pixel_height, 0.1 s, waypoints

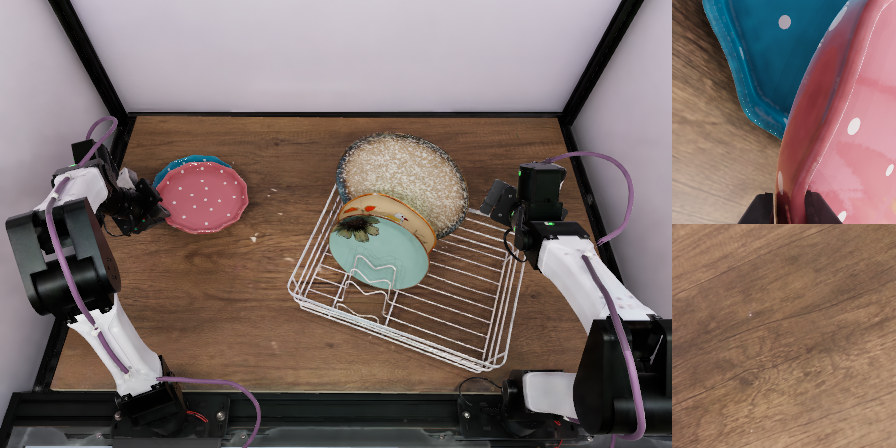R 349 778 541, 22 66 72, 90 15 -41, 88. L -368 855 568, 32 88 36, 70 -47 53, 9. Camera 935, -1 84 54, 100 1 0

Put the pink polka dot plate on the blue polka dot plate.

R519203158 L158198091515496491491
